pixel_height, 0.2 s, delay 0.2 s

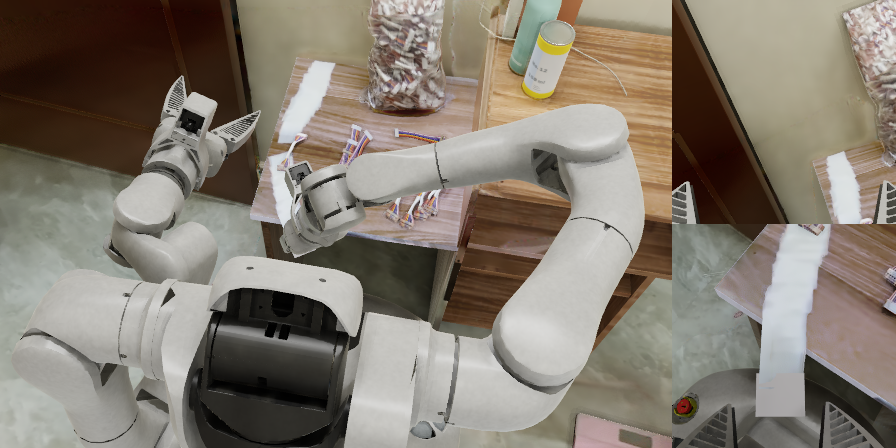R -55 1116 645, -15 93 34, 91 0 41, 58. L -186 860 753, 16 37 92, 91 30 -28, 119. Camera 1174, 0 85 52, 100 0 0

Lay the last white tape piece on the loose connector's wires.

R304244025500499500501
